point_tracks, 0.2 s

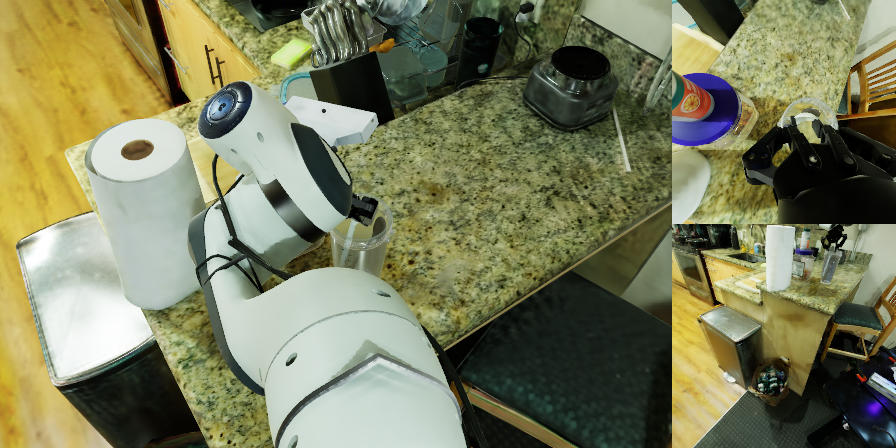R 30 -15 848, 41 31 86, 82 29 -50, 34. Camera 824, -1 -64 -77
0: (321.7, 185.5, 0.745)
1: (341.0, 209.3, 0.861)
2: (370.6, 219.5, 0.834)

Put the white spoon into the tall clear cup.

0: (324.7, 185.7, 0.740)
1: (352.9, 210.0, 0.850)
2: (368.5, 215.6, 0.835)
